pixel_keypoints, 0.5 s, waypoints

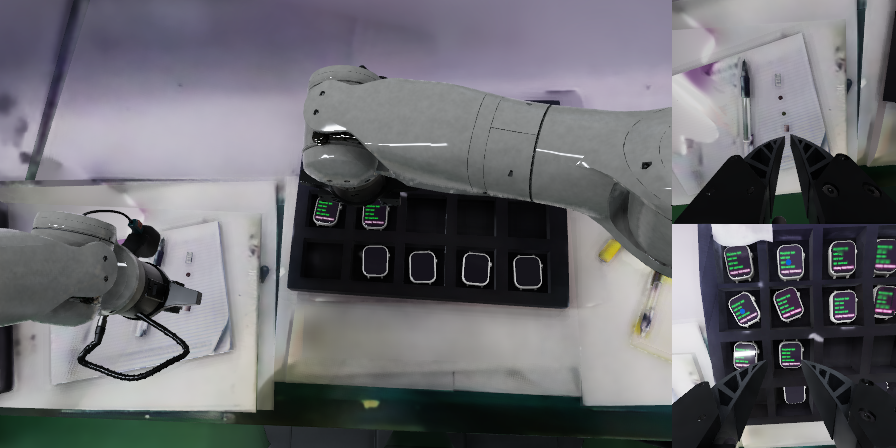R 40 -27 819, 14 25 96, 99 6 -16, 43. L -230 110 825, 14 26 96, 98 8 -16, 16. Camera 846, -14 -26 -96

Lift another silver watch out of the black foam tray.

R469429513464467511505476511 L299597500352618500325614501
